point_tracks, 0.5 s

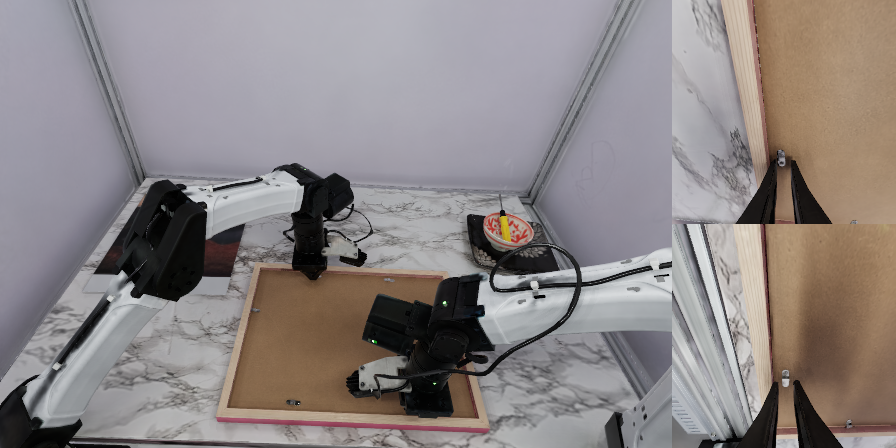R 122 286 601, -8 74 66, 2 -66 75, 16. L -49 106 811, 2 70 71, -4 71 -70, 15. Camera 640, 4 -76 -65
0: (430.4, 365.1, 0.521)
1: (413.6, 413.8, 0.587)
2: (410.6, 390.8, 0.614)
10: (309.3, 235.2, 0.725)
11: (312.7, 279.6, 0.798)
12: (314.0, 266.4, 0.823)

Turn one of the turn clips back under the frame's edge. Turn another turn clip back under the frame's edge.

0: (431.4, 363.6, 0.518)
1: (414.3, 412.3, 0.584)
2: (411.4, 390.0, 0.610)
10: (309.1, 231.2, 0.718)
11: (313.4, 275.7, 0.792)
12: (314.5, 262.8, 0.816)
